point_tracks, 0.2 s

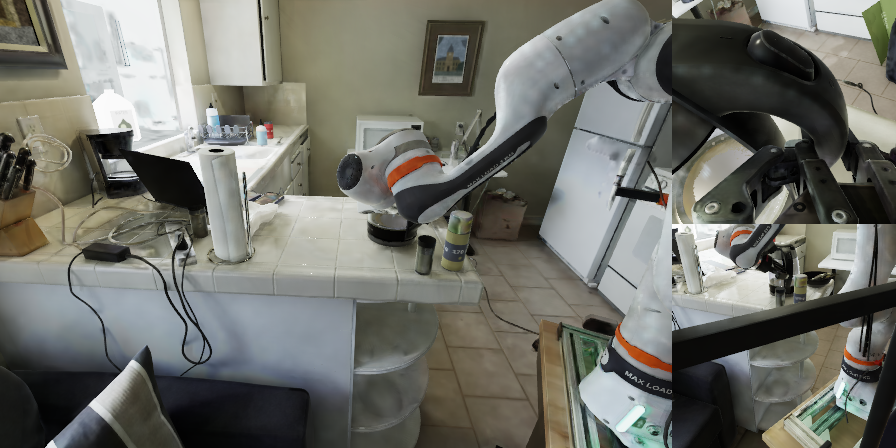R 235 -32 862, 62 20 76, 55 58 -60, 25. Camera 1045, 1 -91 -42
0: (403.7, 200.2, 0.771)
1: (418.4, 207.2, 0.876)
2: (430.6, 216.8, 0.848)

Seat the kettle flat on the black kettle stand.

0: (402.9, 201.9, 0.772)
1: (421.0, 211.7, 0.870)
2: (426.3, 215.9, 0.857)
